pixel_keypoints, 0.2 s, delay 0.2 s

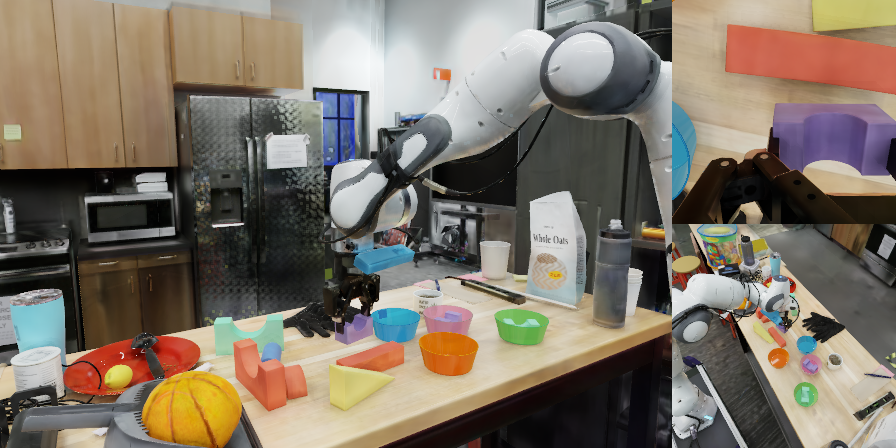R 37 213 949, 3 99 17, -74 13 -66, 70. Camera 440, -2 -99 -15

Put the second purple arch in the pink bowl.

R515567501524646485508655514
